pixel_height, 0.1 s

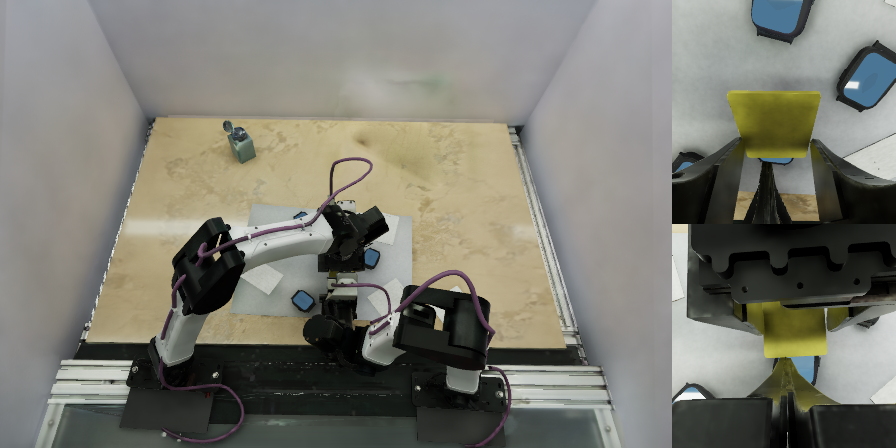R 19 920 370, -2 20 98, 100 4 1, 0. L 27 911 413, 0 93 36, 100 -1 3, 53. Camera 966, 2 86 50, 100 -2 0

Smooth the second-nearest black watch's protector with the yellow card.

R339287035499501496500 L340268045499500501459
